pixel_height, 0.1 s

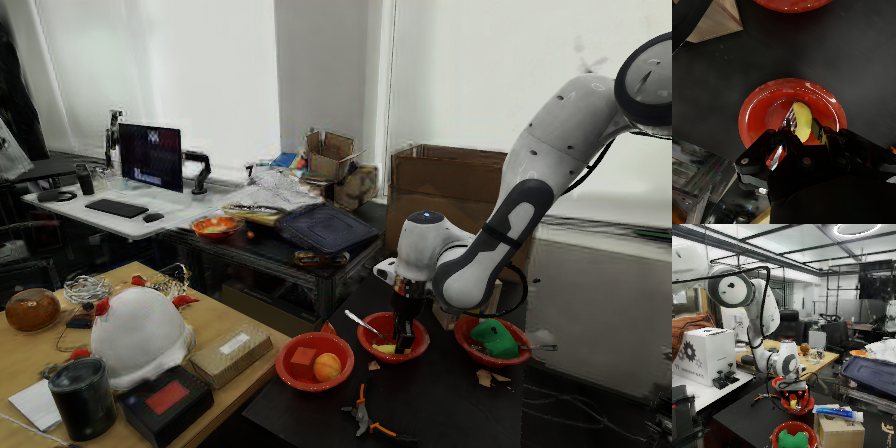R 158 572 663, -6 99 9, -2 9 -100, 42. Camera 611, 0 37 93, 100 -1 0

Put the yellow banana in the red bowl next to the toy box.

R399342043500500500499
